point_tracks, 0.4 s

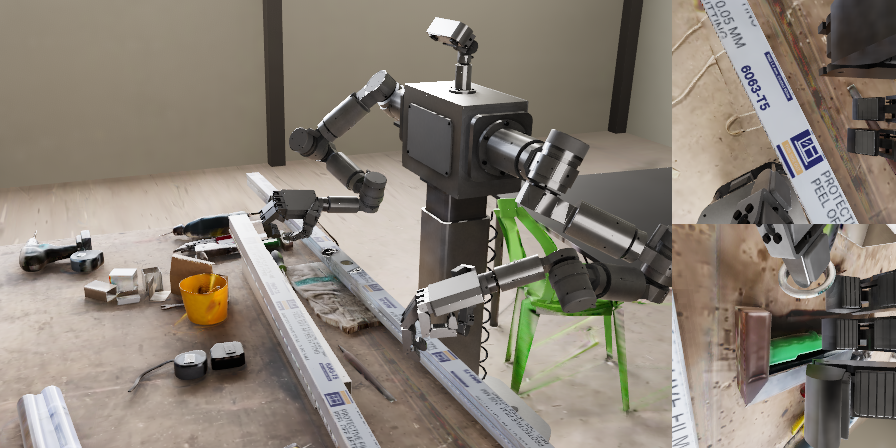R -165 38 2237, -34 88 34, 92 38 -6, 9, tips -62 -81 123, -60 -94 118, -35 -109 117, -6 -90 63. L 223 235 1576, 25 85 47, -88 41 -26, 71, tips -58 72 136, -71 150 129, -51 180 130, -11 105 32. Camera 861, 0 -94 -34
0: (292.4, 200.5, 2.196)
1: (274.7, 235.1, 2.238)
2: (283.7, 238.9, 2.236)
3: (-0.062, -0.081, 0.123)
4: (-0.060, -0.094, 0.118)
5: (-0.035, -0.109, 0.117)
6: (-0.006, -0.090, 0.063)
10: (433.4, 291.7, 1.520)
11: (425.8, 348.7, 1.564)
12: (463.2, 328.9, 1.588)
13: (-0.058, 0.072, 0.136)
14: (-0.071, 0.150, 0.129)
15: (-0.051, 0.180, 0.130)
16: (-0.011, 0.105, 0.032)

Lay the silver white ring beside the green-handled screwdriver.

0: (291.0, 201.2, 2.196)
1: (273.2, 235.6, 2.239)
2: (282.3, 239.5, 2.237)
10: (433.4, 291.8, 1.520)
11: (425.5, 348.9, 1.564)
12: (463.5, 328.8, 1.588)
13: (-0.058, 0.073, 0.135)
15: (-0.051, 0.179, 0.130)
16: (-0.011, 0.105, 0.033)
